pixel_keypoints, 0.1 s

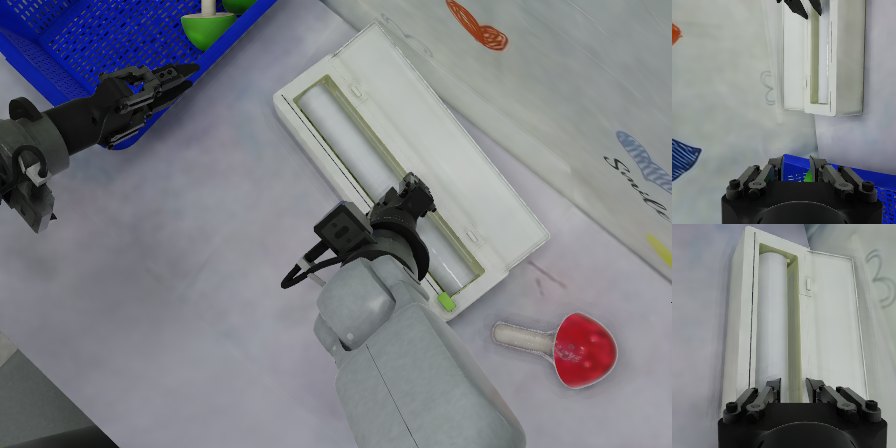R 80 -47 1020, 15 -41 90, 69 -61 -39, 29. L -162 -159 924, 69 -44 57, -39 44 81, 31. Camera 1074, 0 -16 -99

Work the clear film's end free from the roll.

R553508502547468503579426501 L258343500346301498357264502
